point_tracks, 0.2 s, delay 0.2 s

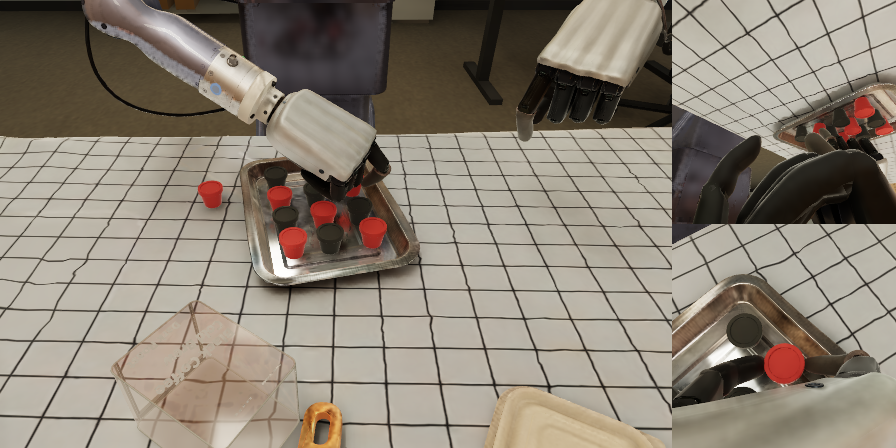R 18 -57 602, 31 30 90, 85 33 -41, 29, tips 1 96 117, -10 124 143, -23 81 103, -33 82 79, -50 83 72. L 210 -107 517, -53 43 74, -52 52 -68, 34, tips 16 91 120, 37 120 141, 35 78 87, 45 82 71, 57 85 57. Camera 362, 1 -79 -62
0: (317.5, 133.4, 0.494)
1: (334.0, 173.1, 0.612)
2: (367.8, 184.4, 0.592)
3: (0.001, 0.096, 0.117)
4: (-0.010, 0.124, 0.143)
5: (-0.023, 0.081, 0.103)
6: (-0.033, 0.082, 0.079)
7: (-0.050, 0.083, 0.072)
10: (641.0, 47.3, 0.428)
11: (524.0, 134.7, 0.498)
12: (536.4, 115.7, 0.535)
13: (0.016, 0.091, 0.120)
14: (0.037, 0.120, 0.141)
15: (0.035, 0.078, 0.087)
16: (0.045, 0.082, 0.071)
17: (0.057, 0.085, 0.057)

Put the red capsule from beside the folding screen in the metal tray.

0: (317.6, 142.3, 0.500)
1: (330.6, 178.4, 0.621)
2: (371.5, 192.6, 0.596)
10: (641.1, 47.4, 0.428)
11: (523.2, 135.8, 0.496)
12: (537.0, 114.8, 0.537)
13: (0.016, 0.092, 0.120)
14: (0.037, 0.119, 0.141)
